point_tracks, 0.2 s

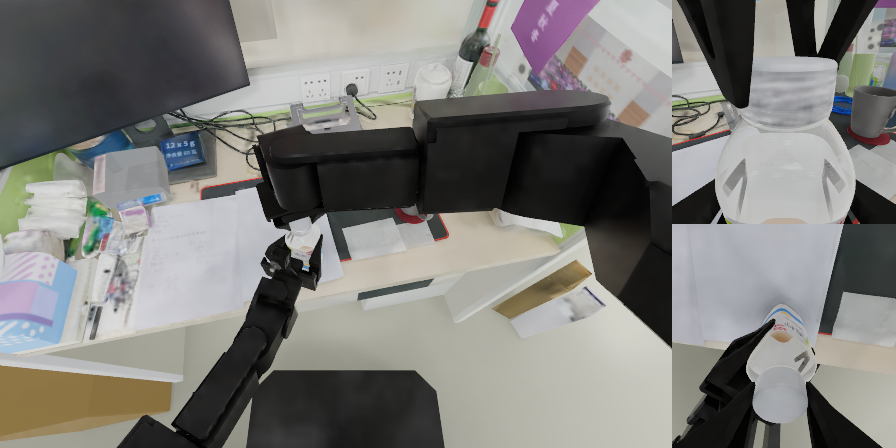R -64 -5 524, 0 50 87, 93 -31 18, 38. L -59 25 591, 31 -82 47, 95 27 -16, 55. Base. Camera 629, 0 -50 -86
0: (291.0, 178.0, 0.420)
1: (283.8, 226.3, 0.519)
2: (315.4, 216.2, 0.530)
10: (282.0, 293.1, 0.534)
11: (324.1, 241.9, 0.585)
12: (288.8, 231.3, 0.597)
base: (0.000, 0.000, 0.000)

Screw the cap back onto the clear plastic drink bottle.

0: (291.0, 178.0, 0.420)
1: (276.4, 228.7, 0.517)
2: (322.4, 214.0, 0.532)
10: (281.9, 292.8, 0.534)
11: (331.5, 243.8, 0.583)
12: (281.3, 229.0, 0.599)
